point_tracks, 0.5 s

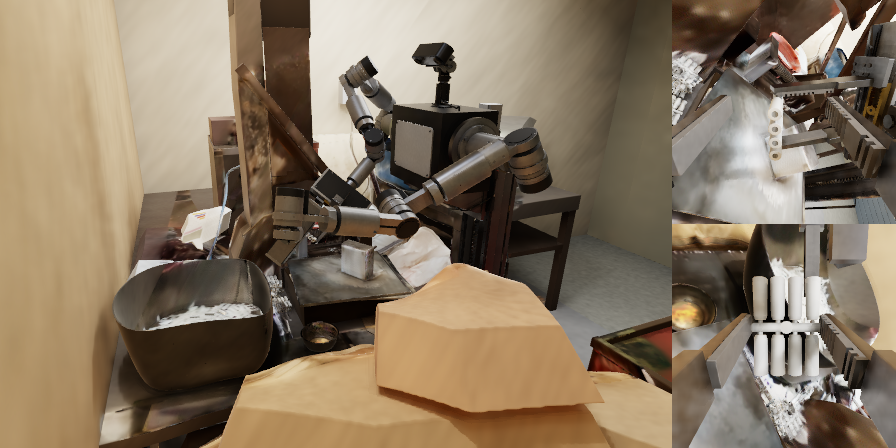R -67 26 1176, -60 74 -31, -78 -62 1, 45. L -89 17 1137, 2 -1 100, 62 -78 -2, 62. Camera 617, 0 -94 -34
0: (337.7, 201.4, 1.213)
1: (320.6, 241.0, 1.176)
2: (302.0, 226.1, 1.177)
10: (297.2, 231.9, 1.017)
11: (311.9, 218.3, 1.137)
12: (292.4, 242.9, 1.138)

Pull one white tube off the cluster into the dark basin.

0: (337.7, 201.4, 1.213)
1: (318.5, 239.4, 1.176)
2: (304.1, 227.8, 1.177)
10: (298.3, 232.9, 1.031)
11: (312.0, 220.3, 1.151)
12: (294.3, 242.7, 1.152)
